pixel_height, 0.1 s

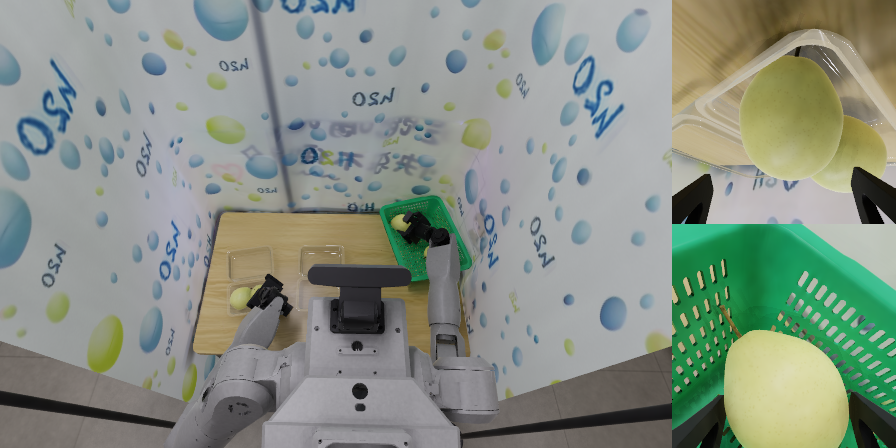R 276 1284 795, -52 55 66, 61 -30 73, 75. L -273 1246 484, -38 81 44, -55 17 -81, 83. Camera 1343, 0 85 53, 100 1 0

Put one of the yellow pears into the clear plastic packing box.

R404225051499501500494 L261292105499500500499
